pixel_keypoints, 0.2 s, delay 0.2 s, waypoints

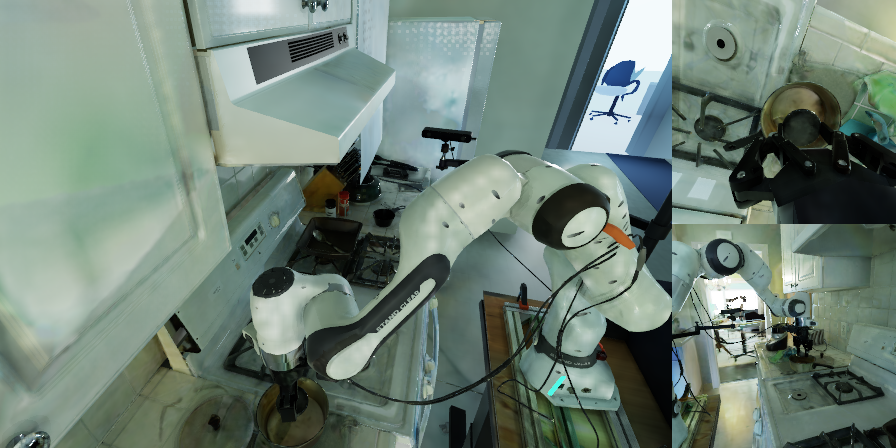R -94 378 727, 1 84 54, 7 53 -84, 68. Camera 803, 0 -84 -54

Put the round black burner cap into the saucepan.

R454735533458767506457800555
